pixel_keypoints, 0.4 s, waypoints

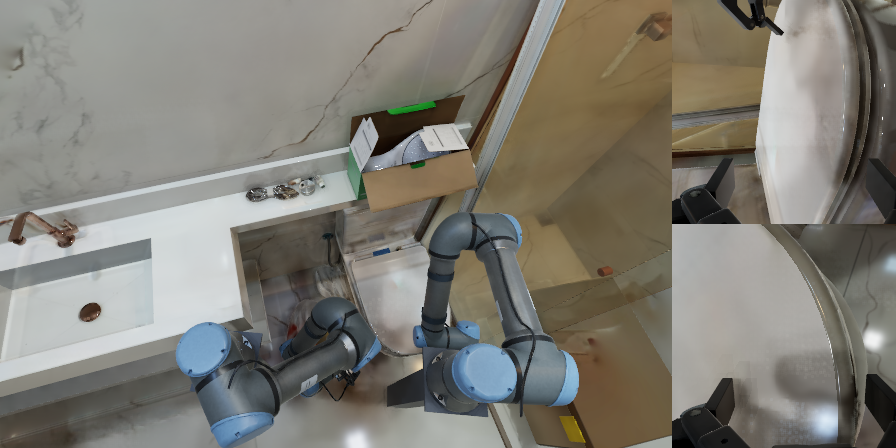R 410 475 1487, -13 -7 99, 49 86 13, 87. L 130 455 1410, 76 -34 55, -22 66 72, 87. Camera 1046, 2 -48 -88

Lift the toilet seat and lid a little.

R610686501591652500602682502 L510695500529679500536662500
